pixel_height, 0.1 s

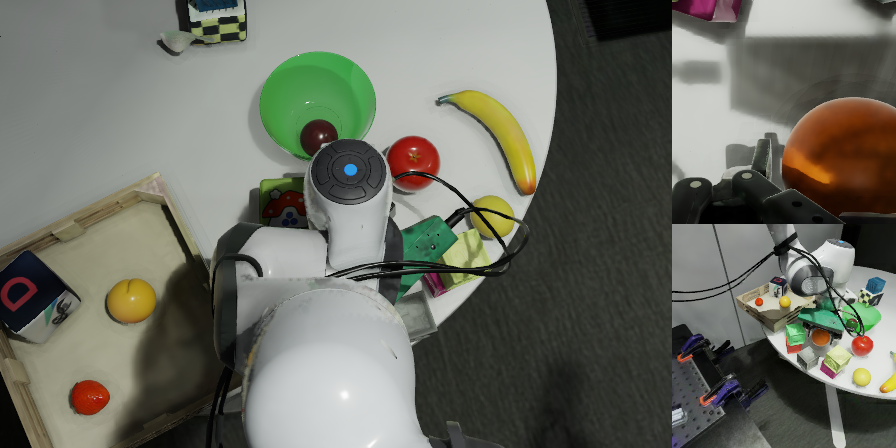R 10 1050 245, 0 100 0, -72 0 -69, 86. Camera 1070, 0 96 27, 100 0 0

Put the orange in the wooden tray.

R347256025500500500460
